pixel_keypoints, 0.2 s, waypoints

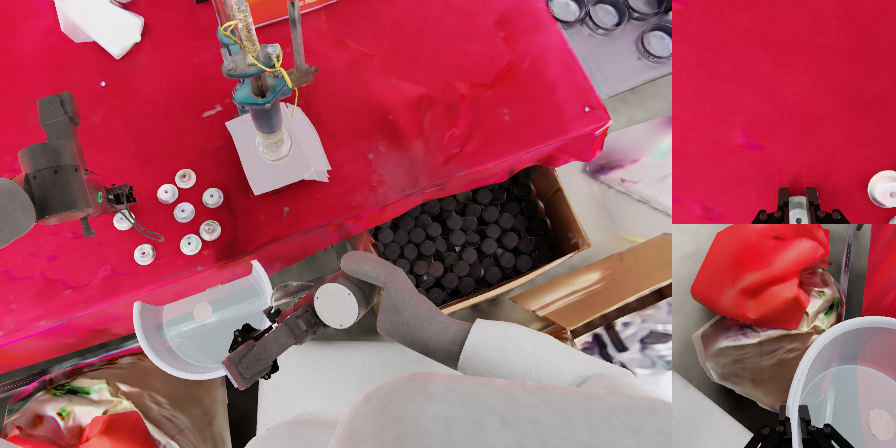R -163 226 906, -69 51 51, -56 -83 8, 6. L -348 -29 905, -8 5 100, 95 -31 9, 14. Camera 879, 0 -28 -96

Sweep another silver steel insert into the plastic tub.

R447664500402719500395703500 L262475495296480495278489496
